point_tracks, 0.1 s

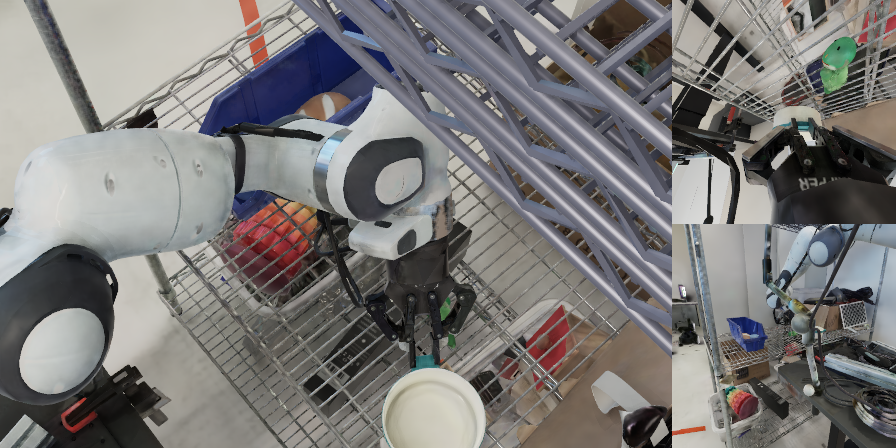R 109 163 1118, 9 92 39, 99 -11 2, 26. Camera 1140, 0 -45 -89
0: (418.2, 268.6, 1.071)
1: (405.4, 356.8, 1.117)
2: (441.8, 352.6, 1.118)

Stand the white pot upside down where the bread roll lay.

0: (395.3, 250.9, 1.011)
1: (392.9, 331.1, 1.080)
2: (409.0, 327.9, 1.082)
